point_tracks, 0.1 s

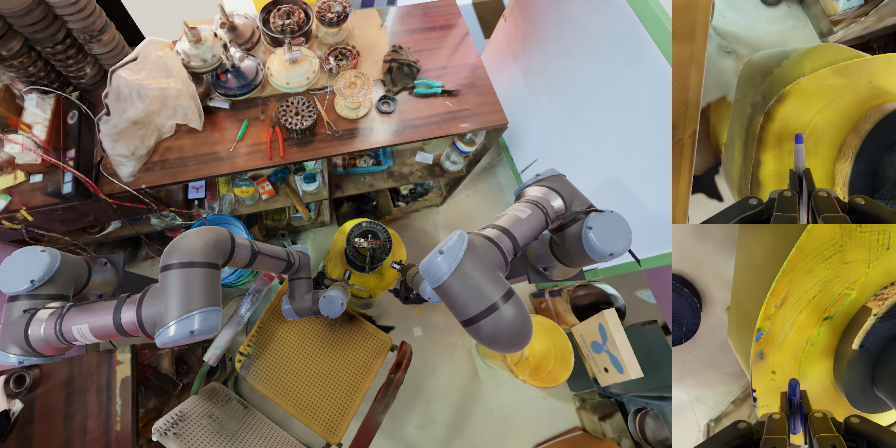R 245 160 1247, -15 -12 98, -89 -42 -18, 11. L 34 223 1229, 15 -3 99, 36 -93 -8, 7. Camera 962, 0 -31 -95
0: (411.4, 273.9, 1.129)
1: (403.1, 267.2, 1.250)
2: (396.1, 264.0, 1.244)
10: (340.8, 289.8, 1.110)
11: (346.3, 279.4, 1.228)
12: (343.6, 286.0, 1.230)

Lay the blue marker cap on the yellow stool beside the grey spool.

0: (410.4, 272.8, 1.140)
1: (401.1, 265.7, 1.260)
2: (396.7, 263.6, 1.256)
10: (341.1, 288.6, 1.120)
11: (346.2, 279.3, 1.238)
12: (344.3, 284.1, 1.240)
